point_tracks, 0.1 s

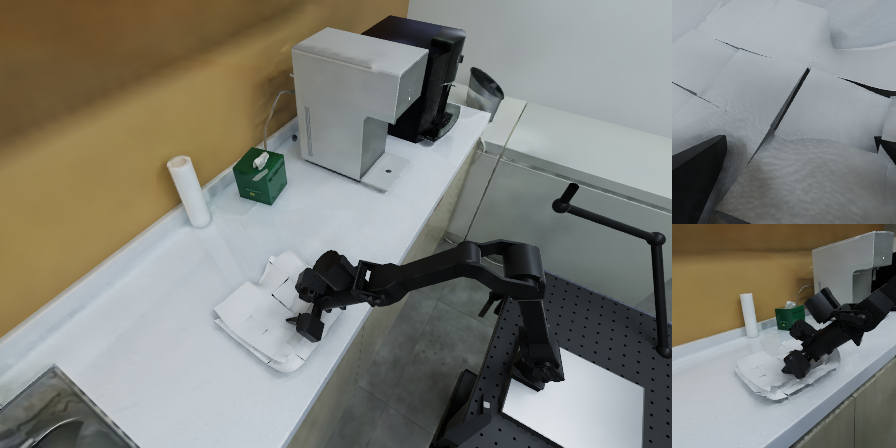R -95 189 824, -78 29 56, 20 -73 66, 86. Camera 760, 0 -67 -74
0: (335.5, 294.8, 0.758)
1: (289.8, 323.8, 0.790)
2: (302.2, 284.7, 0.859)

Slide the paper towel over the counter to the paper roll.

0: (332.2, 300.1, 0.753)
1: (286.8, 330.5, 0.783)
2: (298.5, 290.5, 0.853)
